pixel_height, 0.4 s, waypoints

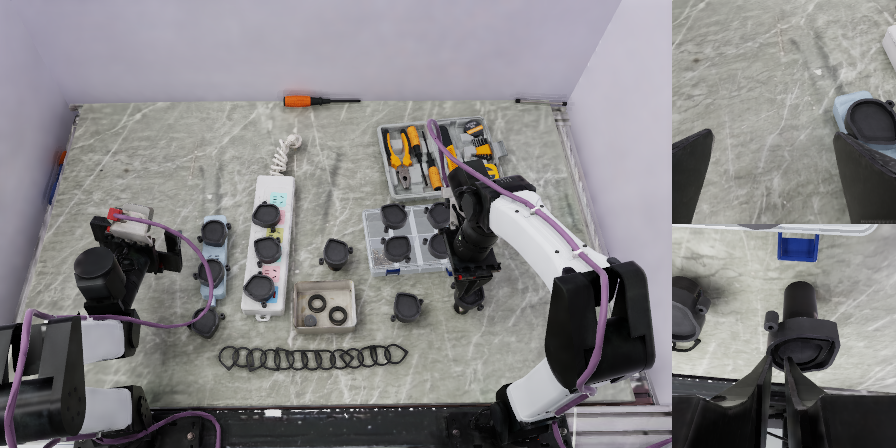R 235 888 397, -4 100 3, 99 4 14, 10. L -321 870 500, 12 17 98, 99 10 -14, 88. Camera 976, 1 86 51, 100 -1 0

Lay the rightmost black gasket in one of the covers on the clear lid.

R450290117502497500499 L153230107
